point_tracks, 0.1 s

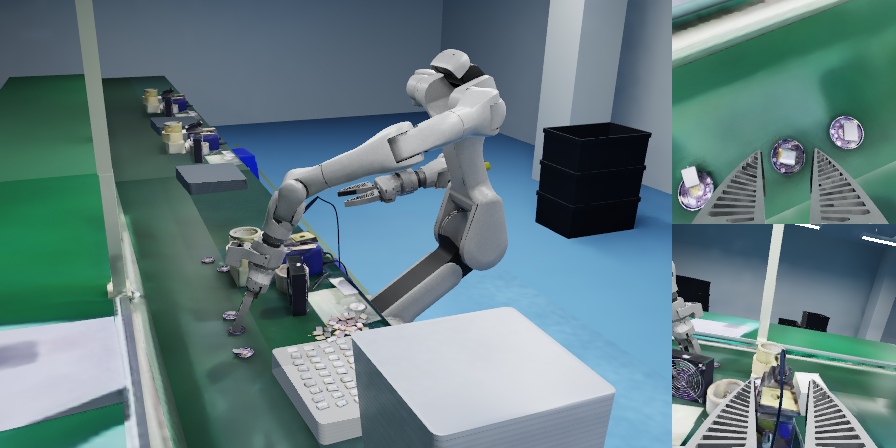R 30 -82 2101, -94 26 -22, -33 -48 81, 59. L -254 253 1736, -38 87 31, 2 -33 94, 57. Camera 865, 0 -94 -34
0: (380.5, 188.8, 2.127)
1: (349.8, 203.8, 2.069)
2: (341.3, 192.6, 2.133)
10: (254.7, 282.0, 1.698)
11: (241.1, 313.8, 1.772)
12: (236.6, 327.7, 1.699)

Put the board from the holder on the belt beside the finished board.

0: (380.5, 188.8, 2.128)
1: (349.8, 203.9, 2.068)
2: (341.3, 192.6, 2.133)
10: (258.0, 267.9, 1.684)
11: (243.9, 300.1, 1.759)
12: (239.4, 313.8, 1.685)
